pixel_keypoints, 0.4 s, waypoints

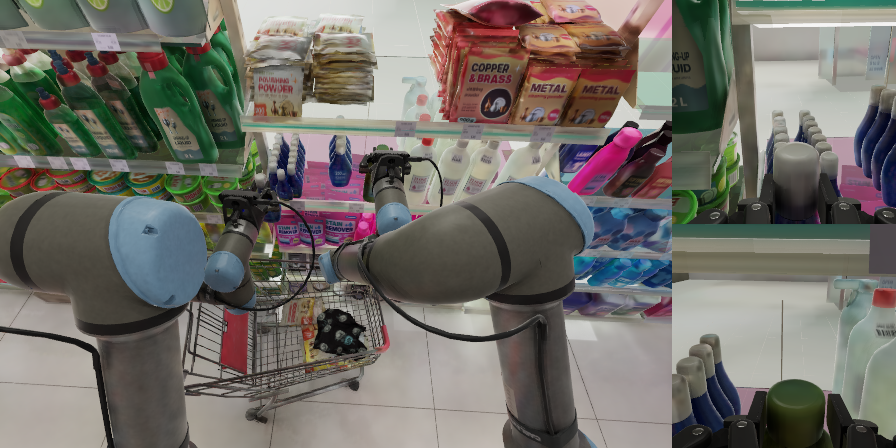R 134 -205 911, 4 -69 72, 100 3 -2, 42. L -202 -103 861, 9 -69 72, 100 8 -5, 30. Camera 511, 0 -59 -81

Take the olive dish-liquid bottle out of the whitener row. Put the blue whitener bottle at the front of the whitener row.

R550437486534399488560400487 L413487500430444501422443499
